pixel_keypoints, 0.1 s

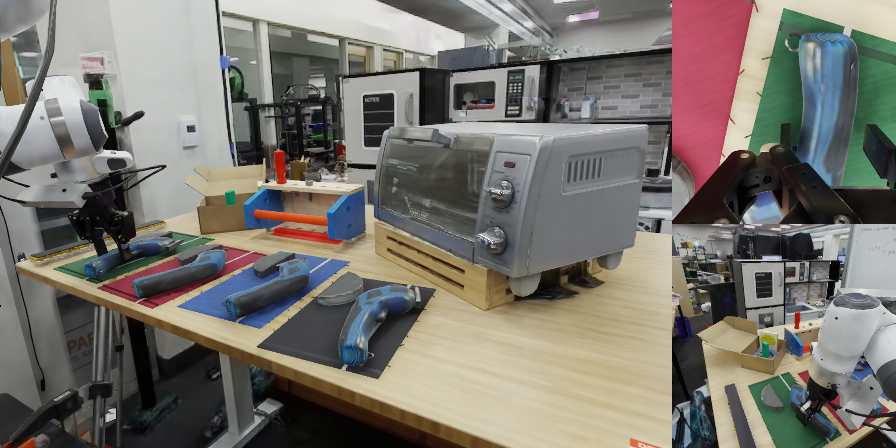R -454 62 877, 10 90 42, -95 -3 30, 52. Camera 305, -5 -96 -28

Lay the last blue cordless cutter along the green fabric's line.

R256432487291517486261514489
